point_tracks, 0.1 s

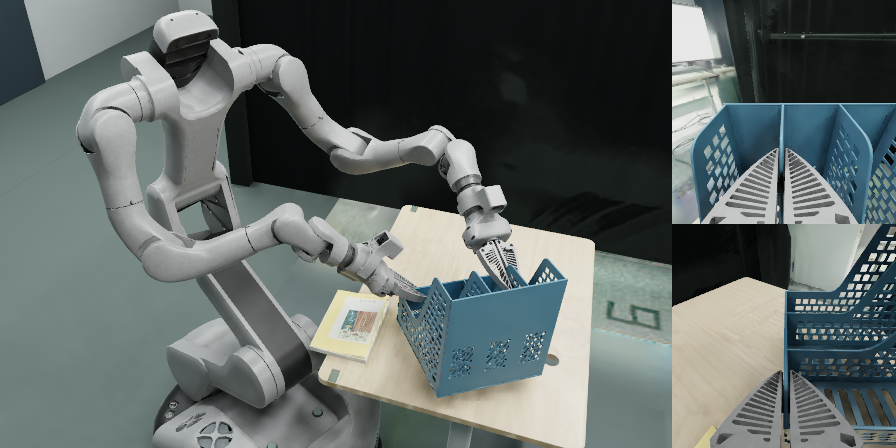R 202 173 1544, 74 42 52, 26 53 -80, 7. L 364 132 1321, 25 84 -48, -96 15 -23, 5. Base. Camera 1136, 0 -83 -56
0: (384.5, 276.7, 1.481)
1: (417.1, 292.0, 1.554)
2: (421.2, 299.0, 1.533)
10: (490.5, 238.4, 1.379)
11: (506.2, 288.7, 1.318)
12: (517.1, 286.6, 1.324)
base: (0.000, 0.000, 0.000)

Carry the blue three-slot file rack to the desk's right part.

0: (384.6, 276.7, 1.481)
1: (417.6, 293.0, 1.552)
2: (420.7, 298.1, 1.536)
10: (490.6, 238.5, 1.379)
11: (507.4, 288.6, 1.319)
12: (516.1, 286.9, 1.324)
base: (0.000, -0.003, -0.020)
